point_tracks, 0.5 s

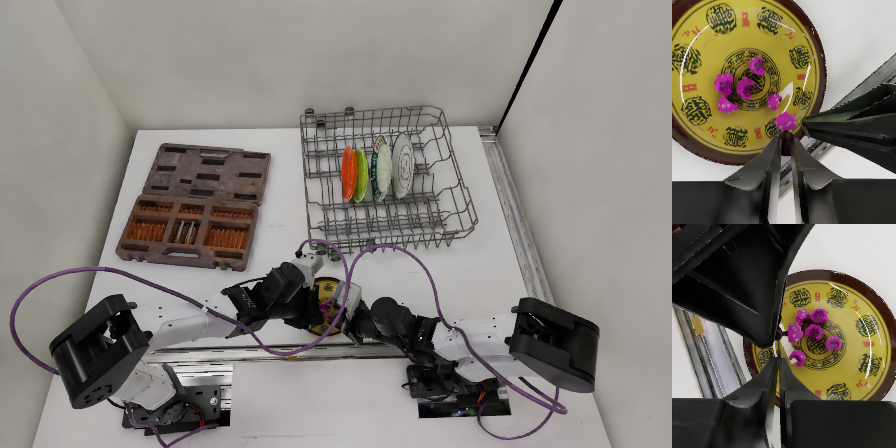R -8 223 952, -84 -11 52, 40 -77 49, 2. L -42 214 950, 59 11 80, 79 12 -61, 10. Camera 984, 2 -53 -85
0: (379.2, 333.4, 0.889)
1: (330.4, 324.8, 0.947)
2: (334.4, 316.2, 0.958)
10: (281.4, 321.2, 0.854)
11: (323.0, 319.0, 0.940)
12: (312.9, 315.5, 0.959)

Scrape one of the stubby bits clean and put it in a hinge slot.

0: (376.9, 331.0, 0.891)
1: (328.6, 321.5, 0.949)
2: (332.2, 313.9, 0.958)
10: (281.4, 321.2, 0.854)
11: (321.3, 318.3, 0.944)
12: (314.6, 316.1, 0.956)
